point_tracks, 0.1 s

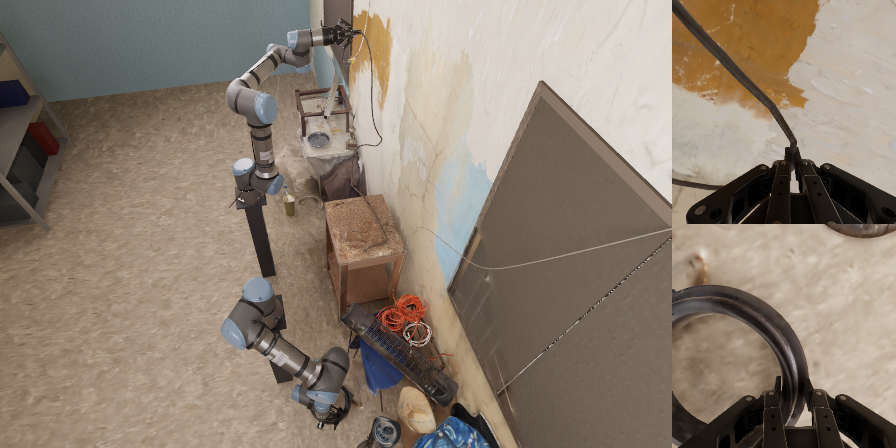R -64 1032 2073, 0 63 77, -30 74 -60, 30. L 102 -881 1799, 98 -16 7, -11 -88 -46, 8. Camera 2312, 0 -63 -77
0: (323.4, 413.1, 1.980)
1: (325.4, 414.1, 2.088)
2: (322.4, 423.9, 2.058)
10: (332.5, 35.4, 1.790)
11: (358.0, 28.9, 1.793)
12: (358.5, 35.5, 1.805)

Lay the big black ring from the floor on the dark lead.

0: (323.0, 415.3, 1.943)
1: (324.1, 419.0, 2.042)
2: (322.9, 423.0, 2.030)
10: (332.5, 35.5, 1.790)
11: (358.1, 29.8, 1.794)
12: (358.4, 34.7, 1.804)
